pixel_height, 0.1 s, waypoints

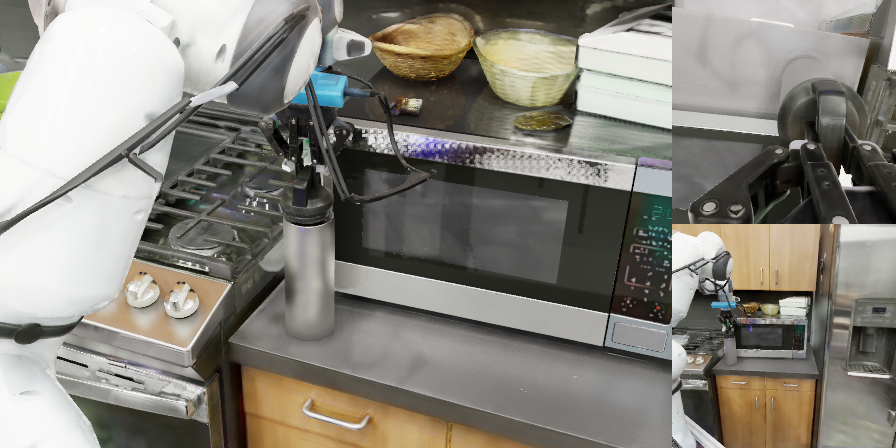R -40 519 1101, 0 100 -1, -96 1 27, 19. Camera 780, 0 47 88, 100 0 0

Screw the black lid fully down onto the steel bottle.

R309186244501501500481
